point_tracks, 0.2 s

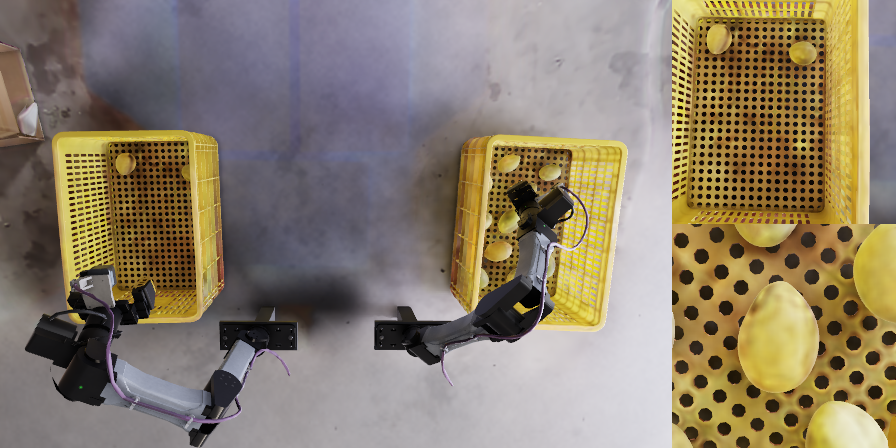R 533 -63 1377, 28 -35 90, 59 80 13, 78. L -445 121 1022, -5 -62 78, 100 -6 1, 93. Camera 1500, 0 14 -99
0: (531.7, 215.6, 1.270)
1: (518.9, 186.9, 1.371)
2: (537.8, 215.4, 1.384)
10: (100.4, 328.9, 0.928)
11: (146.9, 281.3, 1.022)
12: (91.7, 284.5, 1.021)

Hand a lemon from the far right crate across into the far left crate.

0: (530.6, 211.0, 1.276)
1: (521.5, 182.6, 1.376)
2: (539.2, 211.7, 1.387)
10: (100.3, 328.9, 0.928)
11: (146.9, 281.2, 1.022)
12: (91.7, 284.4, 1.021)
